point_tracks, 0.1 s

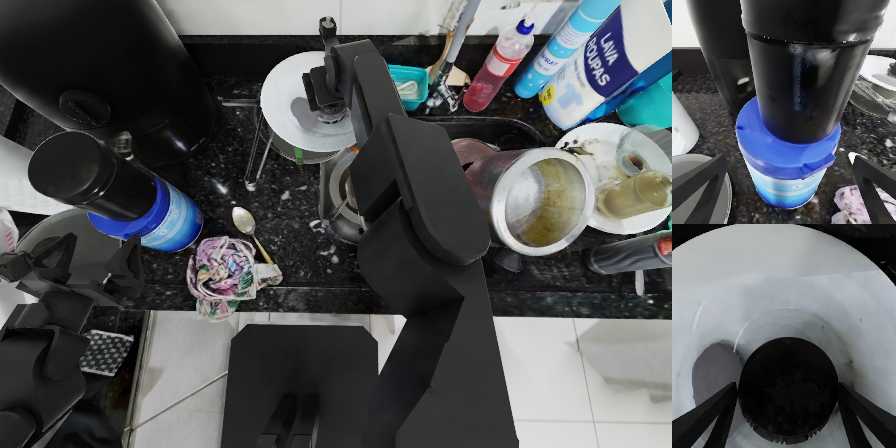R -11 -273 624, -22 -13 97, 94 -29 17, 77. L -362 27 455, 3 -82 57, 100 2 -2, 99. Camera 624, -1 -26 -97
0: (345.1, 75.4, 0.508)
1: (309.1, 100.5, 0.616)
2: (352.4, 90.6, 0.633)
10: (57.7, 319.6, 0.386)
11: (139.9, 242.3, 0.453)
12: (64.2, 240.8, 0.456)

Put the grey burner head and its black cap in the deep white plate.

0: (347.4, 73.4, 0.506)
1: (308.6, 98.7, 0.612)
2: (356.9, 88.1, 0.630)
